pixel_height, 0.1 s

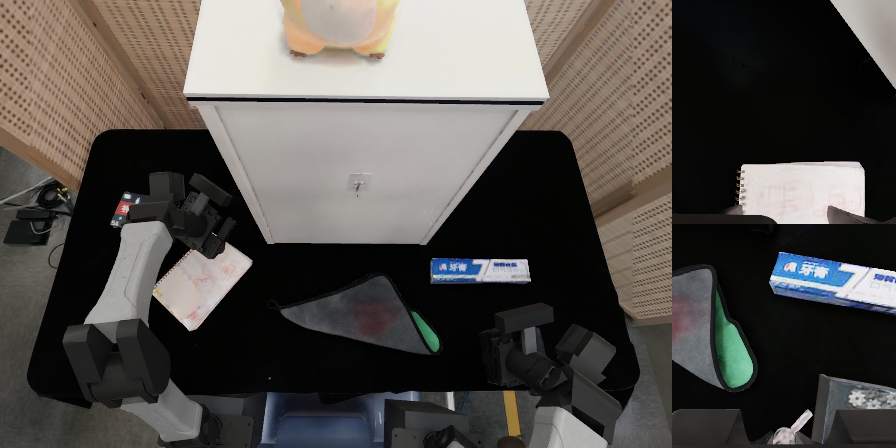R 318 768 15, -18 87 46, 97 9 22, 17. L -294 834 279, 24 92 31, 81 -1 -58, 74. Camera 901, 1 93 37, 100 -1 0

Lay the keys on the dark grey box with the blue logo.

R516352142509509492483 L209242067
